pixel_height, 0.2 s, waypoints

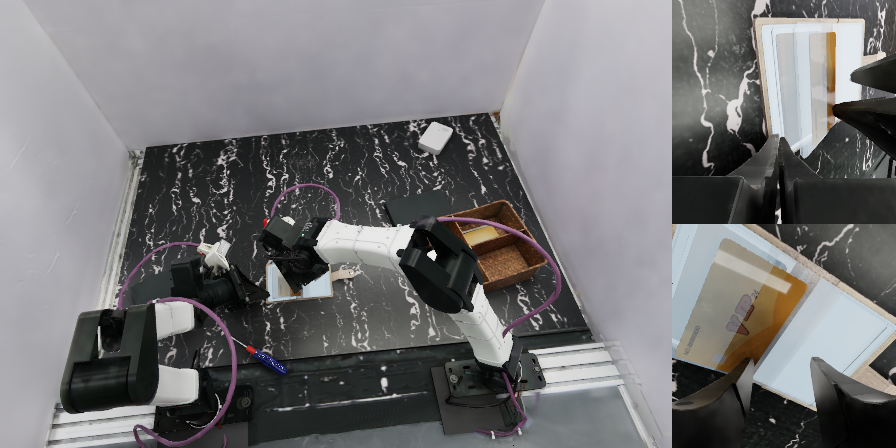R -94 865 393, -23 94 26, 78 2 62, 44. L -195 874 366, 62 55 56, 67 -74 -1, 0. Camera 891, -2 84 54, 100 2 0

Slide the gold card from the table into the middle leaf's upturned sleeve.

R297275053506525523501 L263296008497500503500
